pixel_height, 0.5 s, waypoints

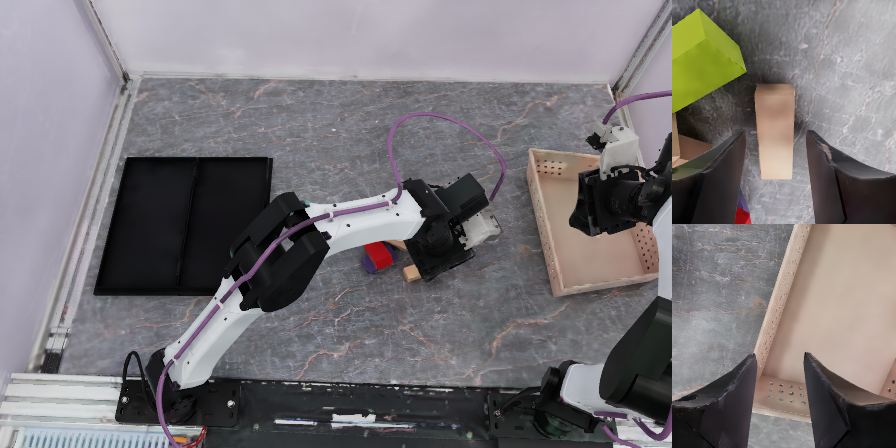R 401 795 468, -25 77 59, 94 5 34, 34. L 155 935 441, 29 95 11, 36 0 -93, 41. Camera 955, -1 87 50, 100 1 0

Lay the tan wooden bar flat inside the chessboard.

R584215160500500500501 L429266019501500498501
